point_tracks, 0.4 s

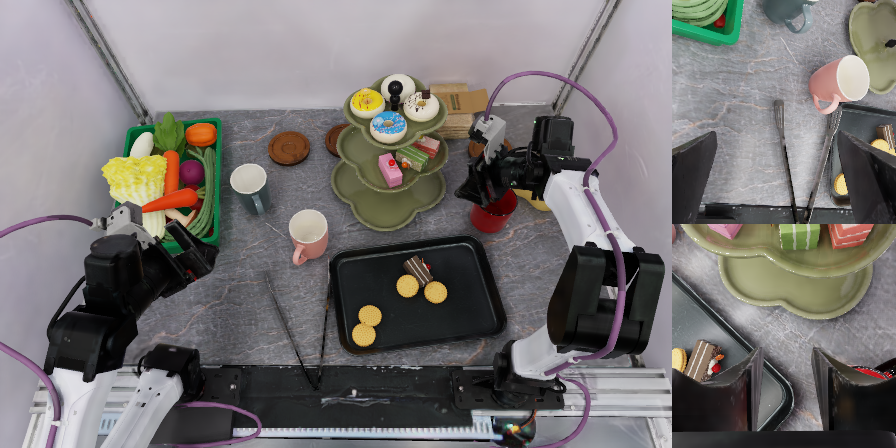R 261 -81 920, -65 -14 75, 63 -66 41, 37. L -255 62 798, 11 -44 89, 85 -42 -32, 92. Camera 940, -5 -50 -86
0: (522.0, 188.8, 0.830)
1: (458.1, 192.7, 0.909)
2: (472.6, 174.9, 0.932)
10: (158.8, 300.0, 0.692)
11: (214.8, 246.5, 0.781)
12: (167.0, 271.9, 0.816)

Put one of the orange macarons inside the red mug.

0: (513.2, 216.6, 0.806)
1: (453.1, 217.7, 0.898)
2: (471.6, 201.2, 0.918)
10: (158.8, 300.1, 0.692)
11: (214.7, 246.5, 0.781)
12: (166.8, 271.9, 0.816)
